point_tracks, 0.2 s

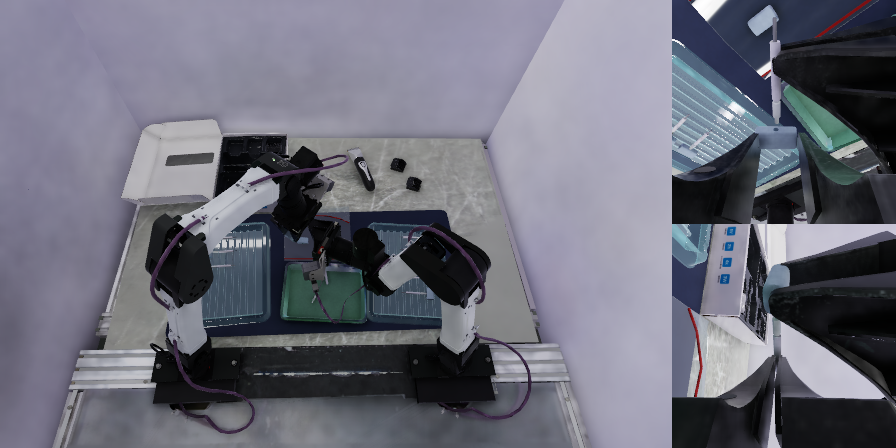R -69 -1 964, -90 -34 27, -3 -57 -82, 4. L -109 20 935, 9 37 92, 80 52 -29, 31. Camera 965, 3 -52 -86
0: (351.6, 240.1, 0.932)
1: (309.6, 226.4, 0.974)
2: (308.7, 221.0, 0.954)
10: (281.3, 212.8, 0.825)
11: (300.1, 237.3, 0.928)
12: (284.6, 226.7, 0.943)

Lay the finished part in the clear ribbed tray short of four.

0: (351.4, 239.4, 0.932)
1: (309.4, 225.0, 0.972)
2: (308.7, 220.6, 0.956)
10: (281.4, 212.7, 0.825)
11: (295.4, 234.0, 0.933)
12: (289.3, 229.8, 0.938)
